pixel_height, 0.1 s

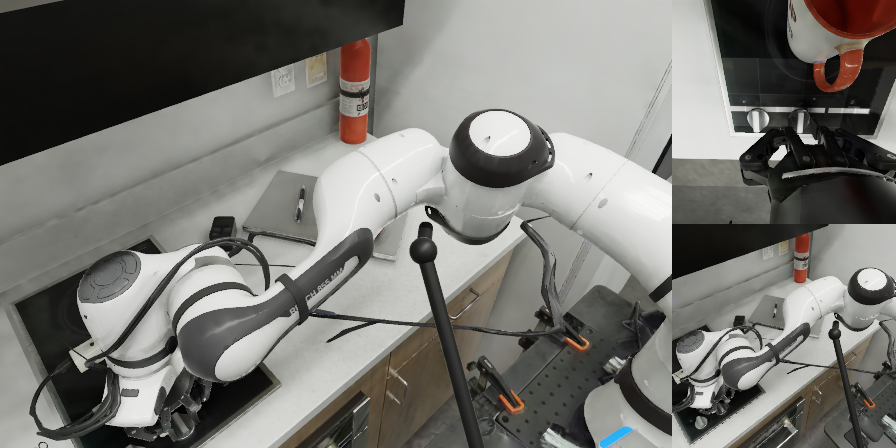R -240 720 329, 1 100 -1, 73 1 69, 29. Camera 741, 0 67 74, 100 0 0

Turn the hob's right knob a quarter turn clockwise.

R180423021501500500498
